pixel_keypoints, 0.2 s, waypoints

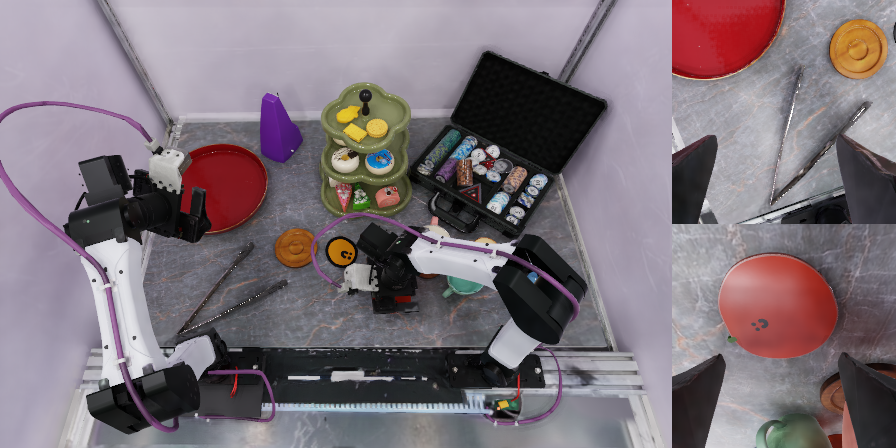R 156 162 966, -5 50 87, -8 -87 49, 85. L -293 -15 805, 27 -23 93, 94 29 -20, 86. Camera 954, -3 -49 -87

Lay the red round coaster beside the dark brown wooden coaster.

R576575509571639507561573510 L309511500377501499329476500
